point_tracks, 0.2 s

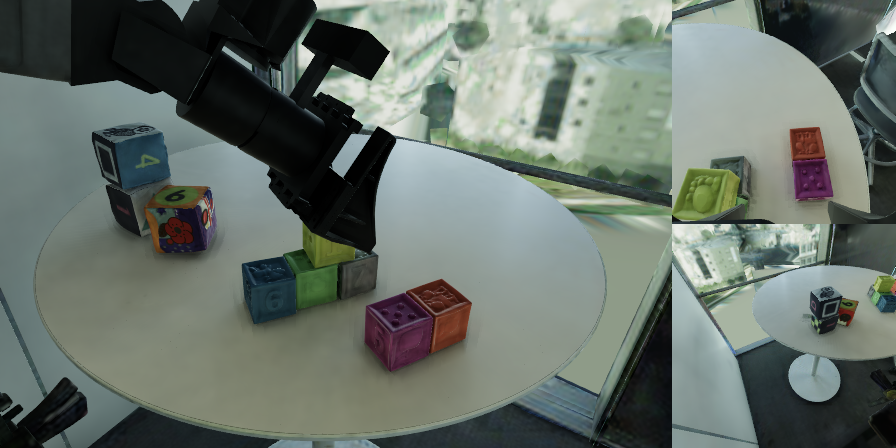R 10 1 446, 71 36 61, 44 46 -77, 73. Camera 374, 2 -87 -49
0: (247.1, 174.2, 0.372)
1: (326.2, 205.2, 0.482)
2: (368.7, 248.0, 0.410)

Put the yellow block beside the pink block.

0: (211.5, 140.4, 0.420)
1: (286.8, 189.8, 0.528)
2: (312.0, 226.6, 0.452)
